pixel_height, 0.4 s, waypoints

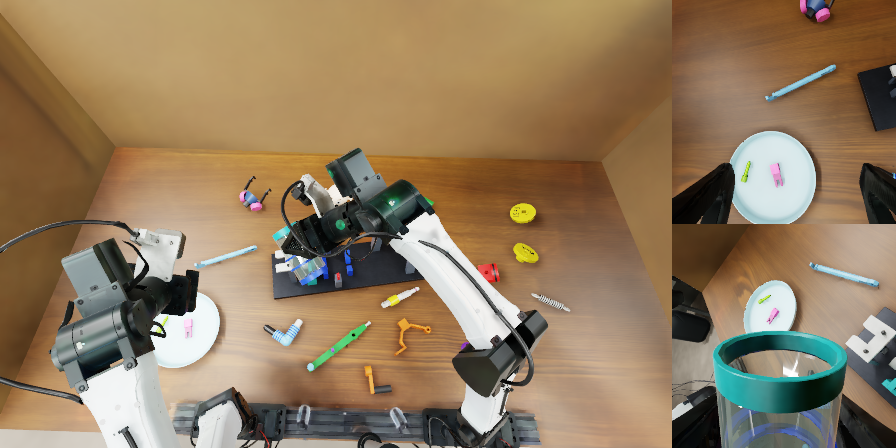R -74 589 288, -76 65 -3, 48 60 64, 58. L -291 589 222, -9 78 62, 98 16 -7, 70. Camera 895, 0 87 49, 100 0 0

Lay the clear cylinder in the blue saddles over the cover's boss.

R289250286530475486489 L172277311503492487501
